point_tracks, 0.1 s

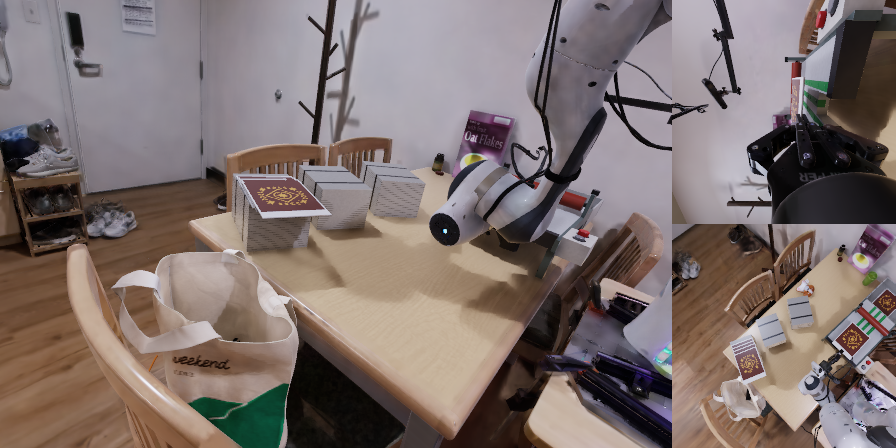R 451 -65 928, 70 -22 68, -14 89 44, 4. Camera 439, 15 -89 -42
0: (489.7, 208.2, 0.846)
1: (509.7, 195.2, 0.922)
2: (506.5, 203.5, 0.933)

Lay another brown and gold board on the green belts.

0: (493.4, 214.6, 0.866)
1: (513.1, 202.8, 0.943)
2: (510.4, 209.6, 0.951)
